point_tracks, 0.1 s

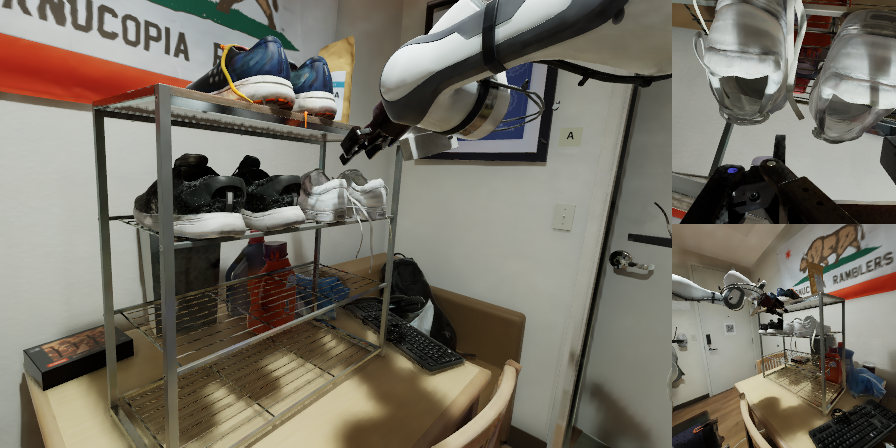R 44 -141 711, -46 40 79, -76 28 -59, 68. Camera 541, 6 -98 -16
0: (390.1, 120.6, 0.616)
1: (371.2, 154.0, 0.737)
2: (341.0, 160.8, 0.685)

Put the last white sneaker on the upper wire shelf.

0: (402.2, 119.6, 0.599)
1: (384.7, 155.1, 0.724)
2: (349.1, 165.0, 0.661)
